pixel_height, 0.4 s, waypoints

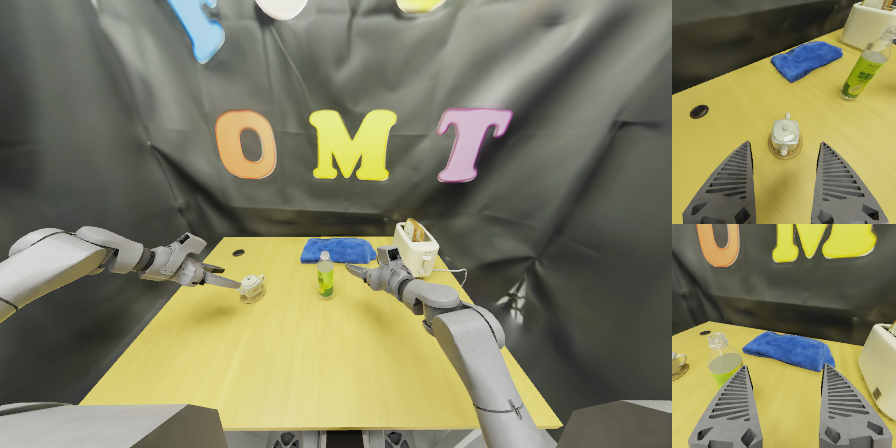R 99 468 528, -32 41 86, 94 -1 35, 114. L -375 507 488, 39 77 50, 79 0 -61, 103. Base. Camera 648, 0 50 86, 100 -1 0

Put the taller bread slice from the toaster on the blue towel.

R386244220503512501501 L229278141500500500501 B500500500
